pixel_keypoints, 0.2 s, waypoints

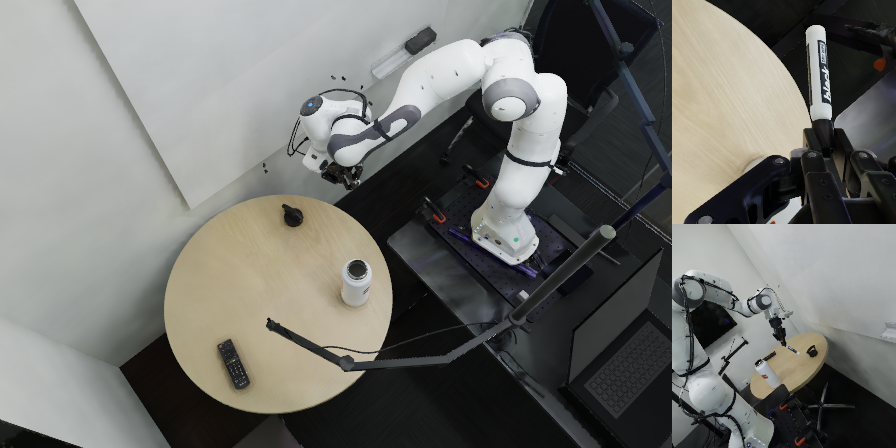R 43 -120 1523, 31 52 79, 95 -16 -27, 17. Camera 1582, 0 -46 -89

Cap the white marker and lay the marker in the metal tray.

R512375508520404513526404515
